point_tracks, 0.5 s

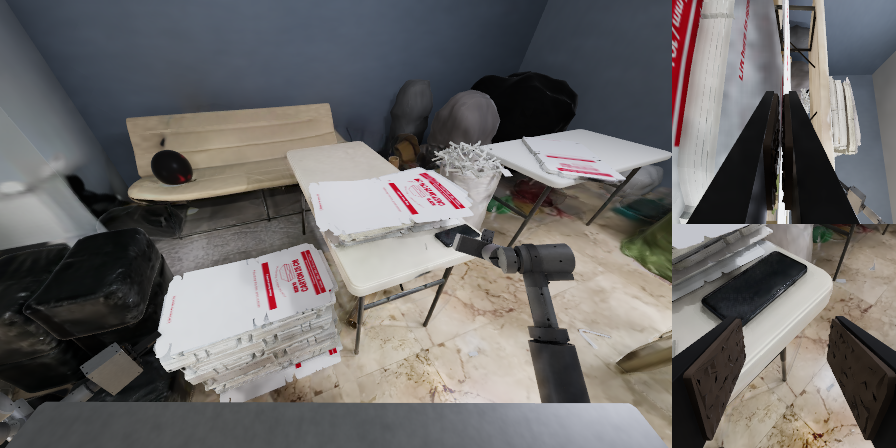R 442 69 716, 37 0 93, 89 29 -36, 44. L -617 387 785, 52 -48 71, 7 -80 -60, 1. Base. Camera 618, 0 -77 -63
0: (486.2, 250.3, 0.604)
1: (466.0, 242.9, 0.727)
2: (488.7, 249.5, 0.704)
10: (114.4, 369.2, 0.700)
11: (155.2, 335.0, 0.778)
12: (157.7, 338.2, 0.791)
base: (0.000, 0.000, 0.000)

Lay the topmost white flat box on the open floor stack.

0: (485.1, 251.3, 0.607)
1: (465.2, 243.7, 0.730)
2: (487.7, 250.3, 0.707)
10: (120.9, 368.0, 0.717)
11: (160.4, 335.0, 0.796)
12: (162.6, 337.9, 0.808)
base: (0.000, 0.000, -0.002)
